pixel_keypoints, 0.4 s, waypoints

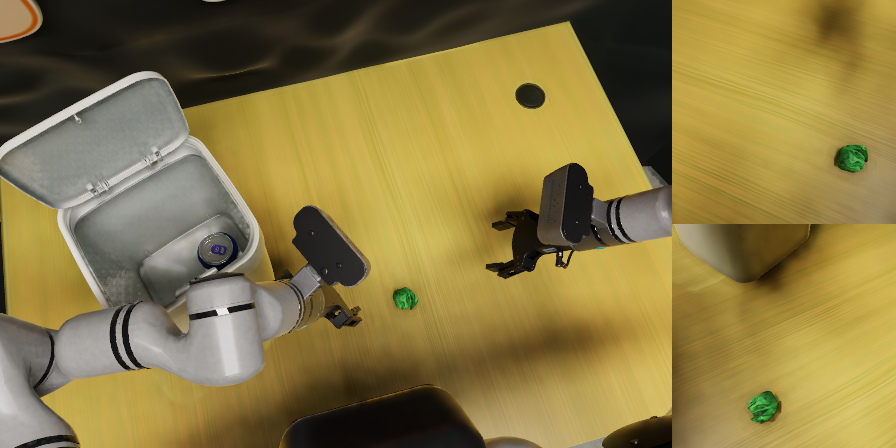R 248 33 842, -48 18 86, 23 -92 33, 63. L 1 97 779, 30 5 95, 63 74 -24, 64. Camera 977, 0 -34 -94

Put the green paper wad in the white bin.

R729513500659573499666493501 L520650693560665666525603664
